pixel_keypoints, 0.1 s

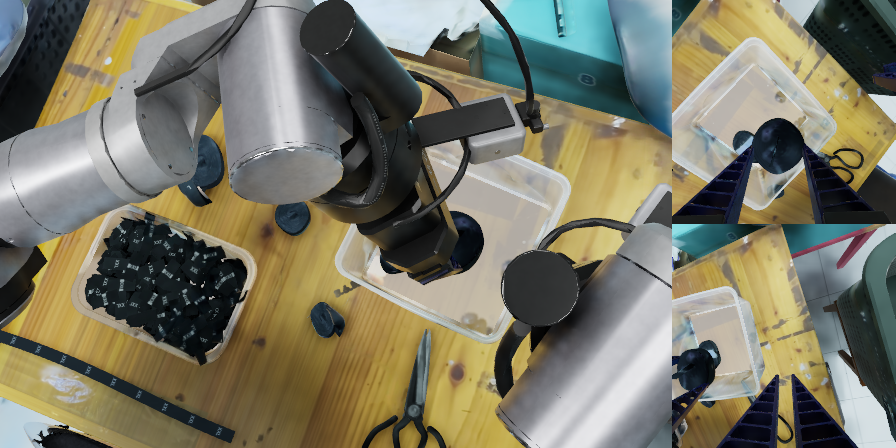R 192 76 706, 22 -1 98, 79 59 -17, 15. L 93 13 763, 50 32 81, 26 83 -49, 54. Camera 854, -19 -25 -95

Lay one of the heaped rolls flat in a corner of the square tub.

R752675500727626500760661501 L548456498626580500601480496
